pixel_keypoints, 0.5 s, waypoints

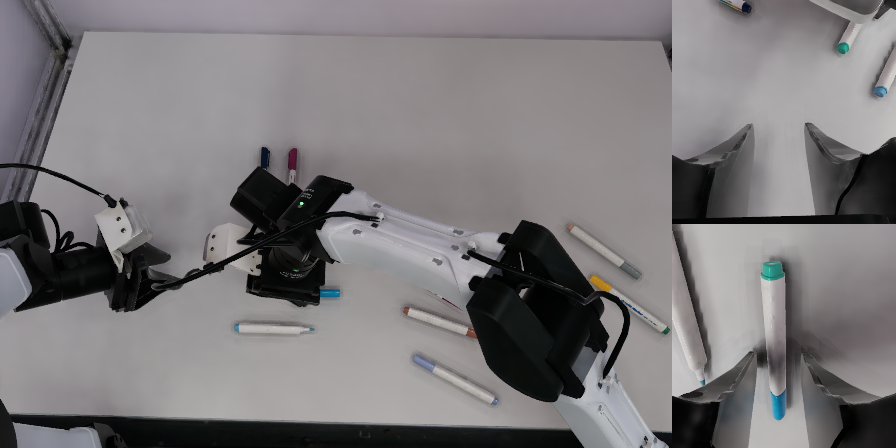R -56 94 812, -32 44 84, 3 -88 47, 31. L -234 60 774, 79 -17 59, 49 77 -42, 33. Camera 780, 0 -46 -89

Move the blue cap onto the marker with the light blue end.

R502540473465615470467560473 L241596501340587501327545499
